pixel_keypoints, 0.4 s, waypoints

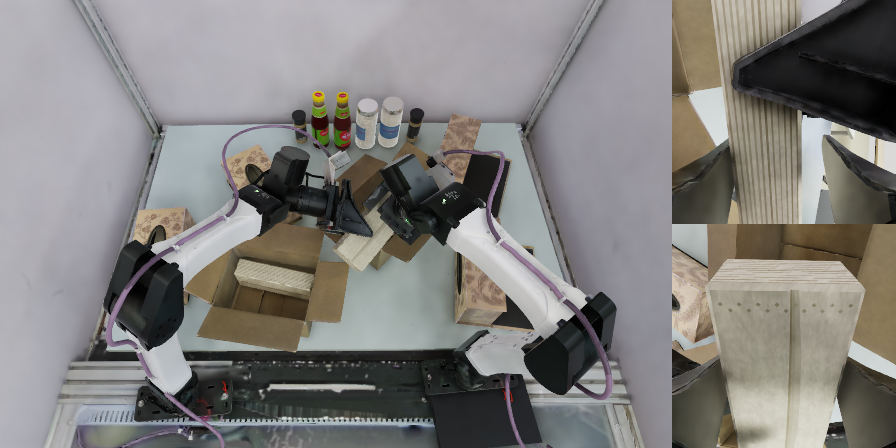R 102 -18 847, -9 -14 99, 75 65 16, 71. L 54 12 826, 95 19 25, 26 -4 -96, 59. Camera 951, -1 -50 -86

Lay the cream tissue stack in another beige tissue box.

R578495490546469493576504491 L446467488509492491496489498
